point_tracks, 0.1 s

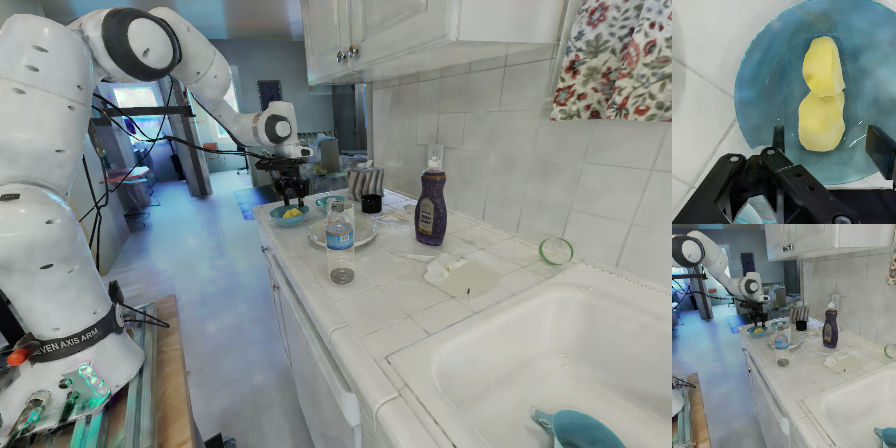R -154 -71 1017, 8 92 38, -87 -12 48, 62. Camera 376, -7 -92 -38
0: (289.6, 172.3, 0.972)
1: (303.3, 205.6, 0.997)
2: (285.5, 203.6, 1.037)

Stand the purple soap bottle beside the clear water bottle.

0: (294.5, 159.5, 0.923)
1: (309.2, 194.6, 0.953)
2: (291.0, 192.5, 0.994)
